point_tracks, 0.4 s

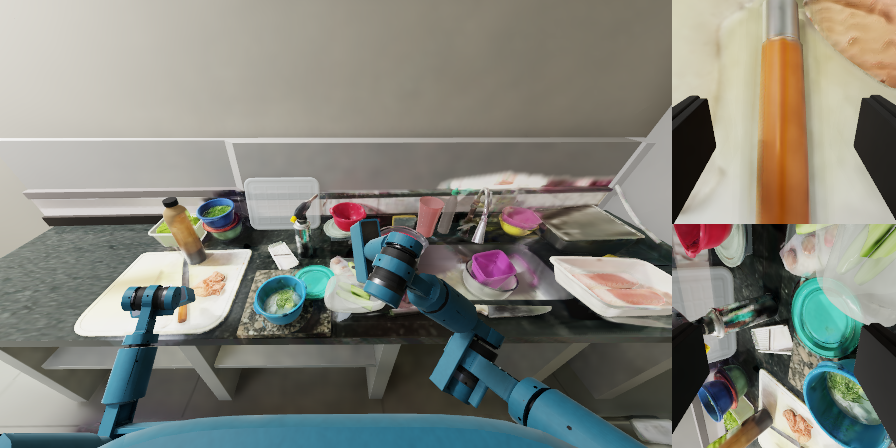R 53 86 647, -18 18 97, 12 98 -16, 62. L -557 280 807, -26 35 90, 90 -26 36, 58. Base. Camera 763, 1 -81 -58
0: (368.2, 251.9, 0.531)
1: (352.9, 240.0, 0.653)
2: (356.6, 268.9, 0.641)
10: (164.2, 301.8, 0.699)
11: (190.7, 299.1, 0.821)
12: (165.5, 307.5, 0.793)
base: (0.000, 0.000, 0.000)

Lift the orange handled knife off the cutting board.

0: (368.1, 251.9, 0.531)
1: (352.9, 240.1, 0.653)
2: (356.6, 268.9, 0.641)
10: (167.7, 309.3, 0.714)
11: (193.3, 305.9, 0.836)
12: (168.4, 314.5, 0.808)
